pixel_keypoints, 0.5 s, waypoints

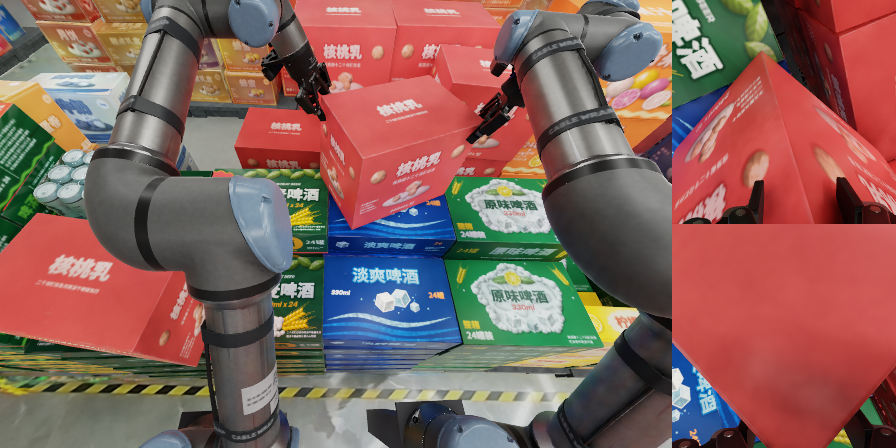R 358 -238 697, -45 50 74, 36 -65 66, 63. L -27 -309 717, 42 52 74, 36 -85 40, 52. Camera 1671, 2 -56 -83

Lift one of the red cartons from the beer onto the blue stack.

R676311502633381489634355512 L467266498497310507482349488
